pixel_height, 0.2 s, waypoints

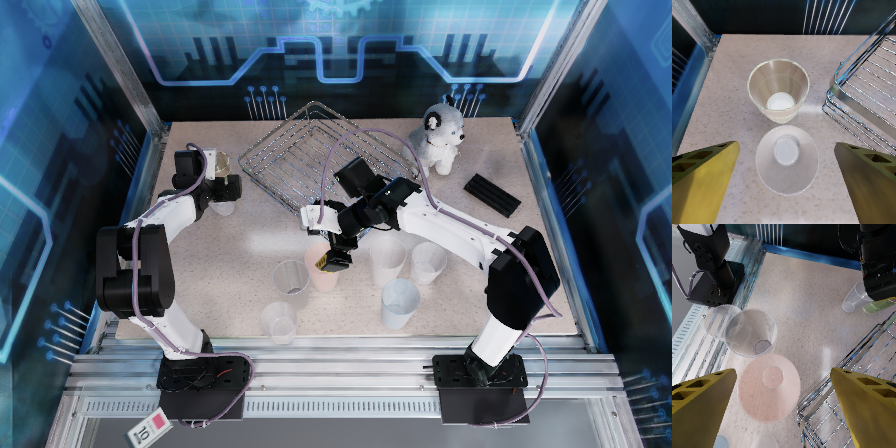R -49 774 408, -70 71 -8, -19 -8 98, 92. L -322 851 621, -3 71 70, 100 0 4, 92. Camera 961, -1 86 51, 100 1 0

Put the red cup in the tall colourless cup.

R318253168491497498501 L215185111500500500501
